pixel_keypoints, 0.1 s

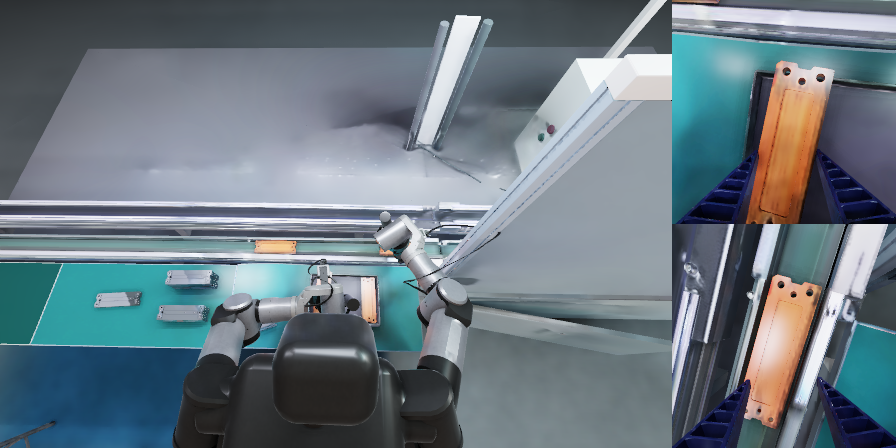R 246 101 1252, 28 23 93, 29 91 -31, 64. L -48 256 1171, -14 5 99, 99 -7 15, 56. Camera 1222, -2 -43 -90

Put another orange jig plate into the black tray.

R559528504558519505565553503 L492614499492604497483607501
